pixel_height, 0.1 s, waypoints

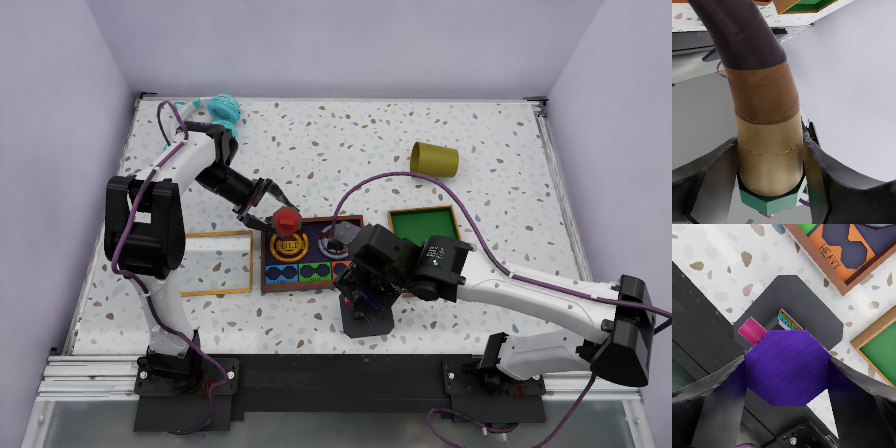R 73 817 295, -40 87 27, 61 4 79, 62. L -87 790 437, 79 54 -30, 53 -36 76, 49. Camera 964, 1 88 48, 100 -1 0

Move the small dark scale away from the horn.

R365302111502505498459 L286221174500500499458
